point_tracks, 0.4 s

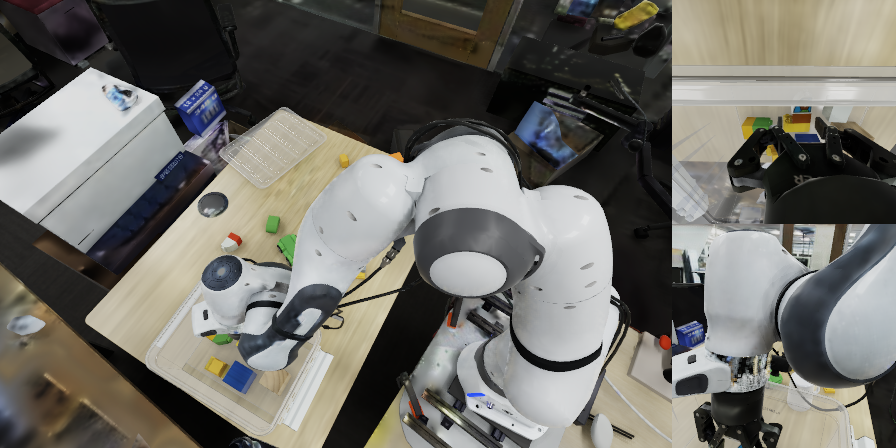R -210 286 876, -6 60 80, 89 40 -23, 60. Camera 939, 0 -51 -86
0: (242.1, 323.2, 0.780)
1: (236.0, 334.0, 0.885)
2: (263.6, 349.6, 0.867)

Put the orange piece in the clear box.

0: (241.8, 314.1, 0.737)
1: (235.7, 326.5, 0.843)
2: (264.6, 343.1, 0.824)
